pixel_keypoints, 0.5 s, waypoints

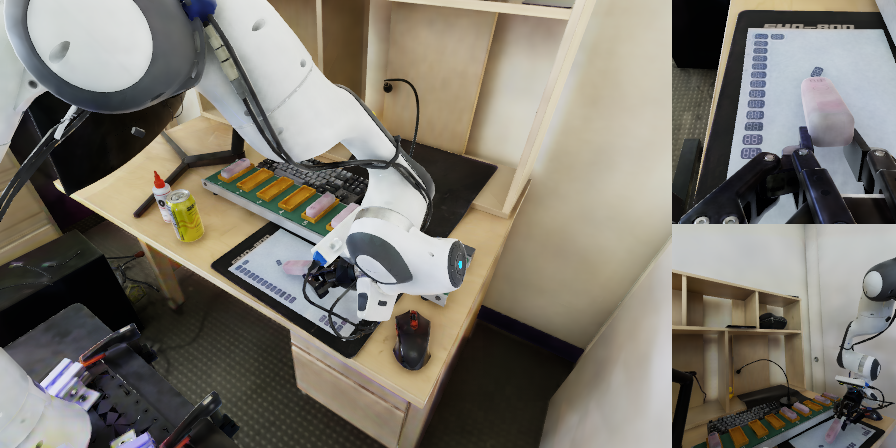R -47 105 795, -65 14 75, 60 -51 61, 29. Camera 632, -1 -77 -64

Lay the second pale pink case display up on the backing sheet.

R514576513474590522480581499
